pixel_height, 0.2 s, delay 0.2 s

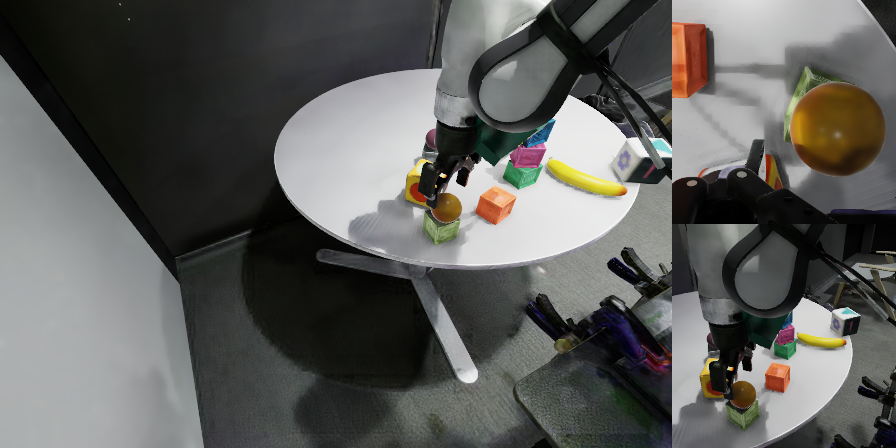R 180 433 482, 1 100 0, -78 1 -63, 88. Camera 540, -6 71 70, 100 9 0

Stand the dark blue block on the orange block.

R493139186500507500500
